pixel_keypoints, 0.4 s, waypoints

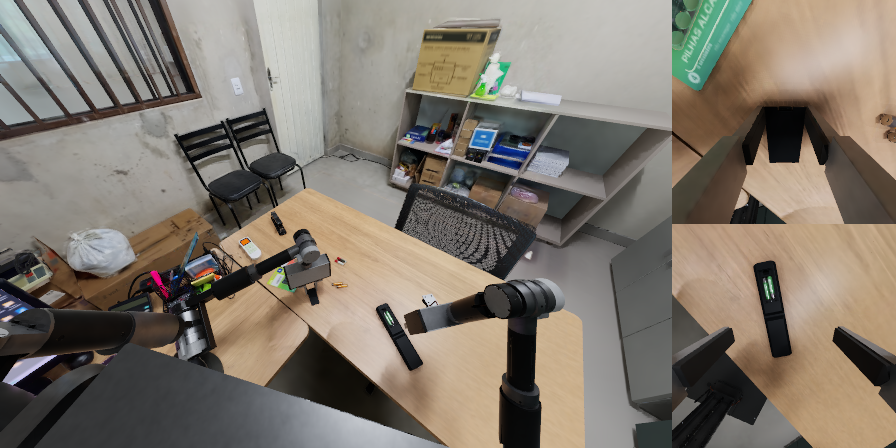R 233 263 587, -7 50 86, 98 -14 16, 82. L -95 252 837, 1 73 68, 93 -26 26, 30. Base. Head 14 43. Camera 767, 0 -73 -68

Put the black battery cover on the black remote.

R608637500568652500603640500 L472571496479596494470600498 B500500500
